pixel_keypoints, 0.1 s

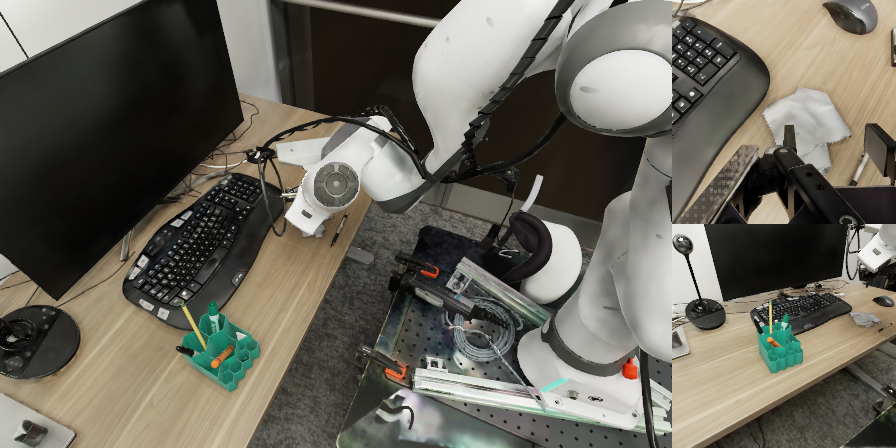R -54 -75 928, -16 -5 99, 97 -18 15, 55. Camera 831, 0 -64 -77

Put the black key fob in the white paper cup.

R493434522474448521502441519
